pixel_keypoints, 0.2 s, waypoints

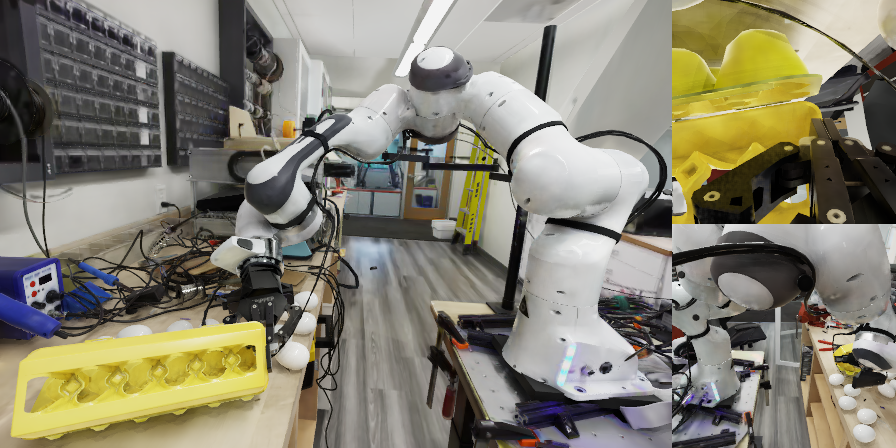R -105 210 502, 20 72 -66, 98 -11 18, 3. Camera 383, 5 -98 -21

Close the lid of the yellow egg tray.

R426603500423706499436703497
